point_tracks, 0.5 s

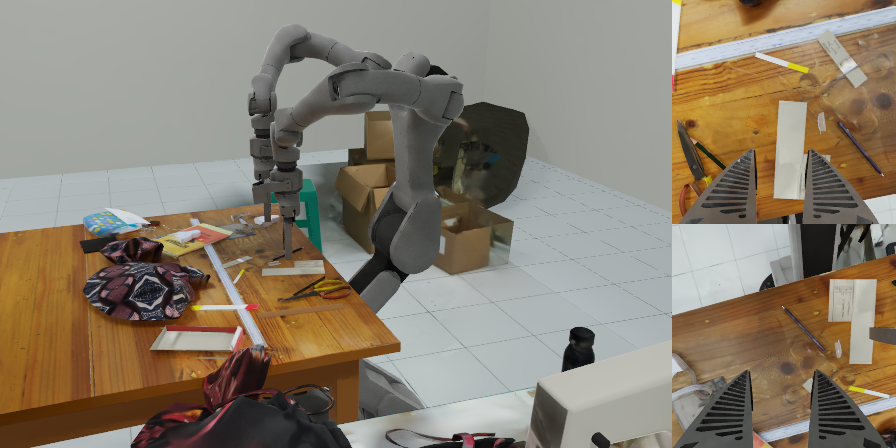R -210 -35 2076, 0 94 34, 9 33 -94, 80. L -138 74 1920, -1 94 34, -14 -34 93, 66. Camera 803, 0 -94 -34
0: (266.3, 175.1, 2.036)
1: (267.9, 207.7, 2.123)
2: (267.6, 218.1, 2.029)
10: (286.8, 210.2, 1.879)
11: (286.5, 244.6, 1.961)
12: (288.8, 255.9, 1.880)

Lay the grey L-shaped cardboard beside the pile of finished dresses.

0: (262.7, 169.7, 2.059)
1: (264.5, 201.9, 2.149)
2: (264.0, 212.4, 2.049)
10: (286.3, 217.4, 1.898)
11: (286.8, 250.9, 1.980)
12: (287.9, 262.8, 1.898)
